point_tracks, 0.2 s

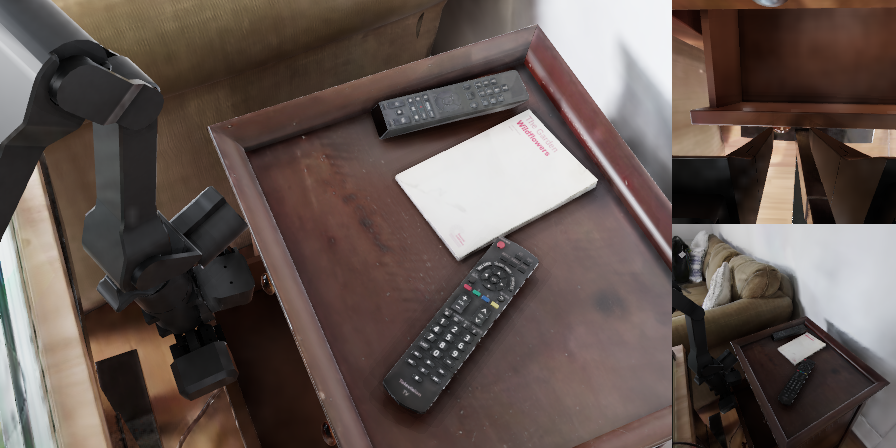R -155 126 968, 15 44 89, 39 80 -46, 33. Camera 1013, 0 -53 -85
0: (168.4, 295.9, 0.862)
1: (194.9, 313.7, 0.980)
2: (209.1, 352.9, 0.956)

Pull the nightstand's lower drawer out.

0: (172.1, 300.7, 0.861)
1: (204.9, 314.7, 0.980)
2: (219.6, 354.2, 0.956)
